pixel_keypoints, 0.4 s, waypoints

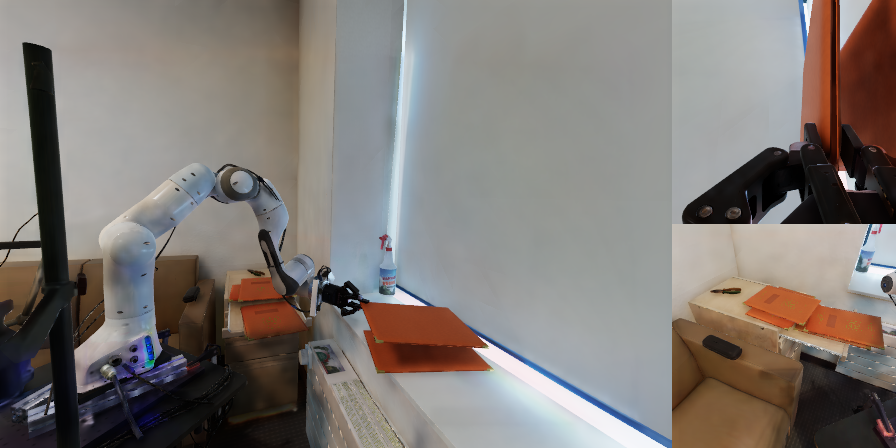R 103 289 989, 87 17 -47, -10 98 15, 17. Camera 546, 3 -99 -11

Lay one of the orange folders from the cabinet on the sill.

R502618511531629513530636511
